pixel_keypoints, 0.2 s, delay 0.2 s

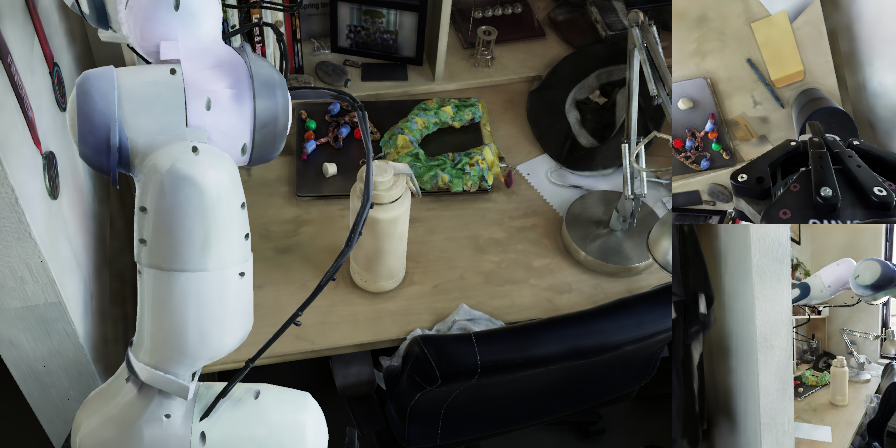R -269 -240 1433, 1 65 76, -99 -12 12, 0. Camera 1175, -1 -64 -77

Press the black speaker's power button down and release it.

R320214542337299540328297539
